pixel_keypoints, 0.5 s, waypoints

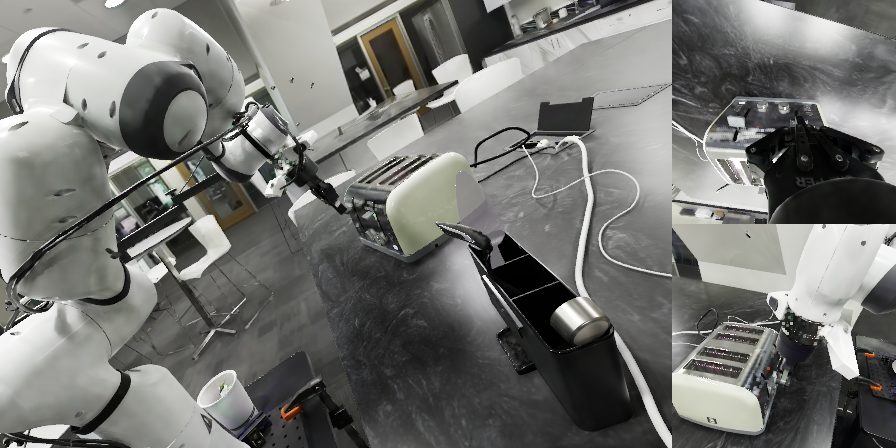R 13 -38 948, 69 68 26, -30 -6 95, 0. Camera 407, -47 -83 -30

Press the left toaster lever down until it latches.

R476441509510489505507488513
